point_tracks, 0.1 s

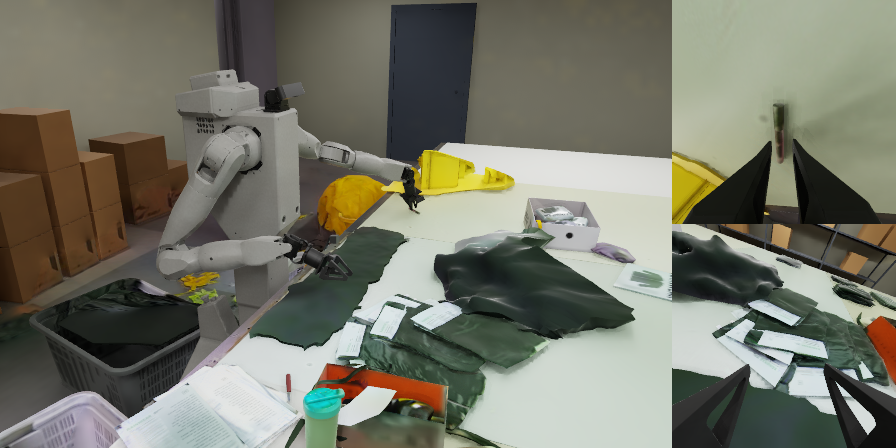R 35 167 1662, 89 44 -14, -20 9 -98, 89. L 416 -90 2723, 24 82 52, -87 42 -25, 25. Camera 881, 0 -94 -34
0: (314.3, 258.6, 1.679)
1: (349.4, 271.9, 1.715)
2: (343.4, 278.3, 1.609)
10: (409.5, 188.2, 2.660)
11: (409.8, 209.0, 2.717)
12: (416.8, 205.5, 2.728)

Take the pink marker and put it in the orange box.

10: (409.9, 189.4, 2.664)
11: (410.3, 210.1, 2.721)
12: (417.3, 206.6, 2.732)
